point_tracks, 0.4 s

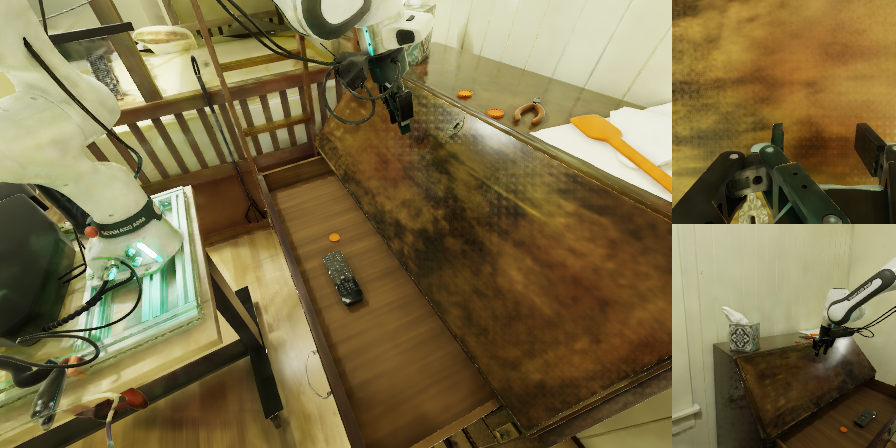R 149 -232 633, 34 64 69, -22 -66 72, 56. Camera 536, -9 -69 -72
0: (389.3, 71.7, 0.550)
1: (406.4, 131.3, 0.605)
2: (393.6, 118.3, 0.660)

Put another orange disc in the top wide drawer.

0: (436.1, 27.6, 0.525)
1: (447.0, 94.3, 0.586)
2: (429.6, 82.7, 0.639)
